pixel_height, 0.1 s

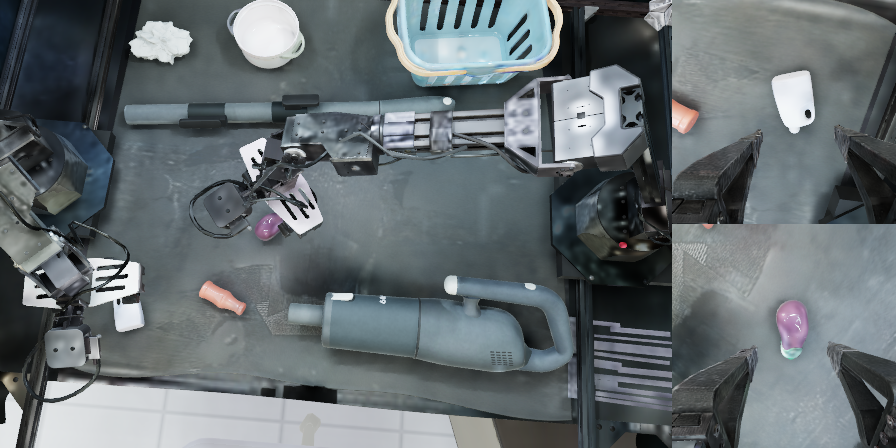R -92 822 231, -24 96 -17, -57 0 82, 57. L -330 828 101, 1 99 -16, -99 -1 -11, 57. Camera 906, 1 97 25, 100 -1 0

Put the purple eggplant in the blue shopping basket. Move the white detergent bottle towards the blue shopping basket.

R272218063500500500500 L117301061499491500500
